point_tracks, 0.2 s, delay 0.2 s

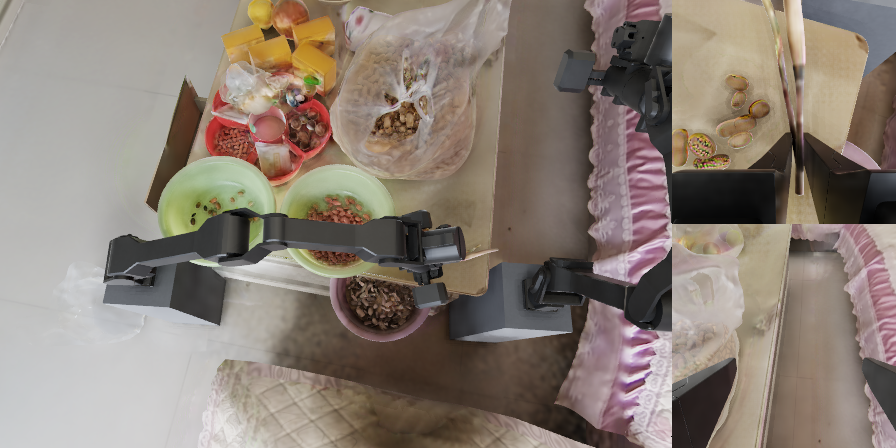R 454 -276 764, 5 -56 83, 100 8 0, 86. L 203 82 925, 49 20 85, 14 94 -30, 6. Camera 1386, 1 -30 -95
0: (634.3, 85.1, 0.665)
1: (568.3, 61.7, 0.764)
2: (629.4, 66.9, 0.764)
10: (413.4, 255.2, 0.824)
11: (434.5, 269.2, 0.921)
12: (432.0, 257.1, 0.929)

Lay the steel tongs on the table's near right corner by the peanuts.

0: (634.3, 85.2, 0.665)
1: (568.3, 61.7, 0.764)
2: (629.5, 66.9, 0.764)
10: (414.4, 256.4, 0.831)
11: (435.1, 268.4, 0.929)
12: (433.2, 259.2, 0.935)
